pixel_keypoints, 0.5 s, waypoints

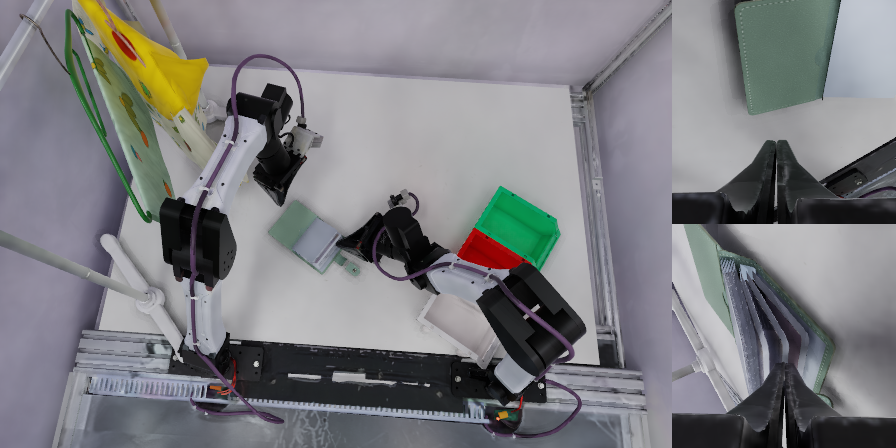R 17 42 966, -69 -24 69, 50 53 68, 0. L -120 -56 921, 23 46 86, 77 46 -45, 0. Camera 966, 0 -28 -96

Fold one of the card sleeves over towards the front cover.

R540547503500521503504527503 L425416501449466501443460501
